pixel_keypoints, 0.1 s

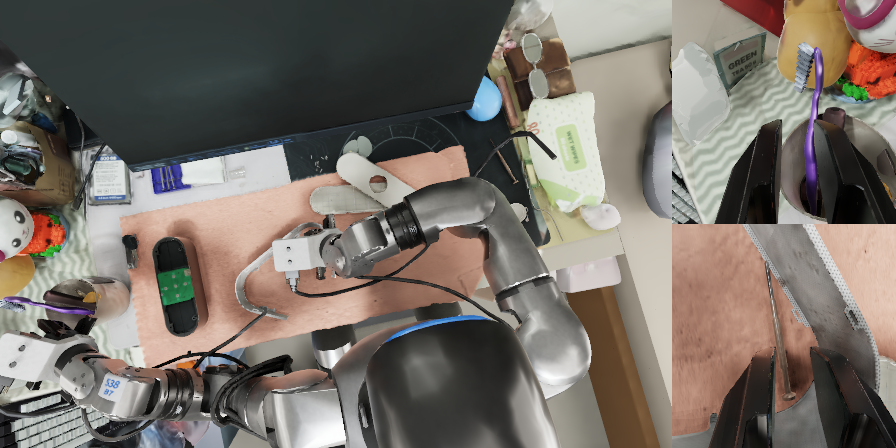R -49 33 700, -44 -6 90, -10 -99 -12, 18. L -436 155 566, -83 -28 48, 40 -90 18, 17. Camera 743, 0 -8 -100

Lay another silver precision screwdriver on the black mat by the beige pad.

R502538505474538505473513505 L247712500213637501198677499
